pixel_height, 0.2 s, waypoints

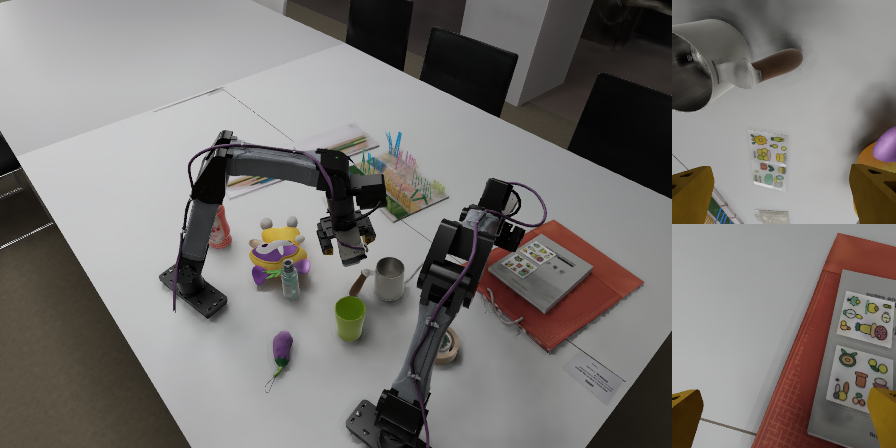R 407 824 850, 43 68 59, 81 0 -59, 92. L 30 802 772, 13 99 10, -96 15 -23, 75. Camera 956, 0 69 73, 100 0 0

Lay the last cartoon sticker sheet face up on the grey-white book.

R484227140501493500501 L341250168502491497499
